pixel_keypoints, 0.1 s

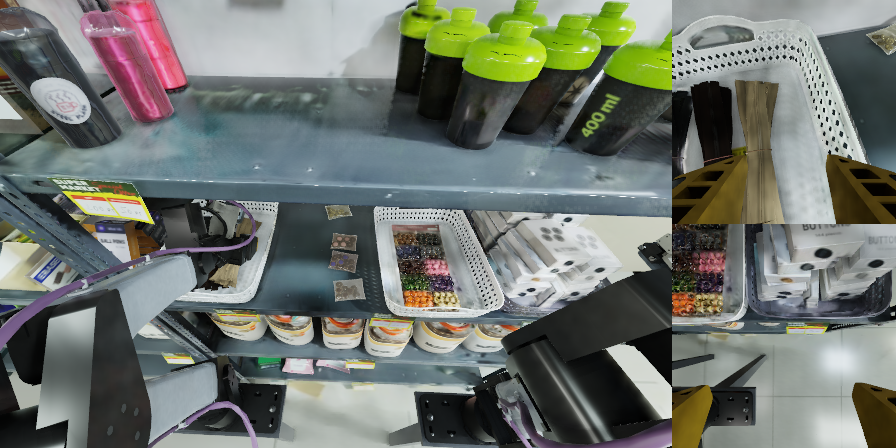R 426 134 370, 1 25 97, 100 1 -2, 93. L -237 37 628, 12 -16 98, 98 17 -9, 51. Camera 584, 0 -67 -74

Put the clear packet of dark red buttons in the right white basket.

R891654500 L397531478444529466417511487
